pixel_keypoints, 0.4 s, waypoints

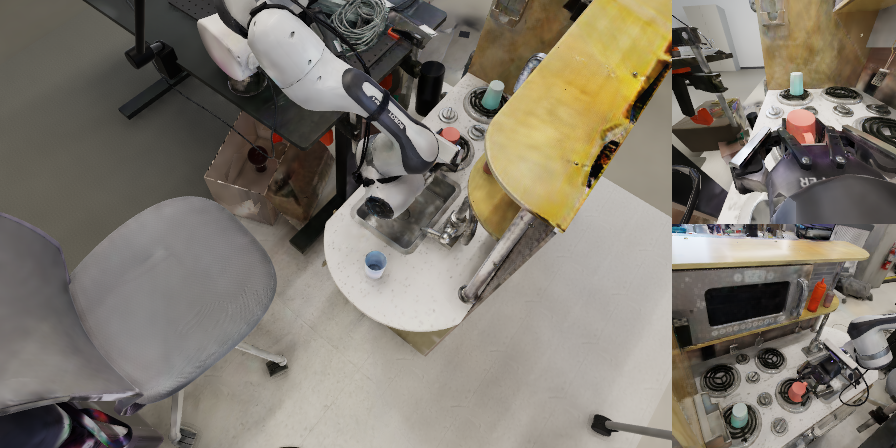R 292 -222 1109, 59 -56 57, 79 56 -26, 52. Camera 934, 0 -45 -89

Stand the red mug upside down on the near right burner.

R591409499609370492619379501
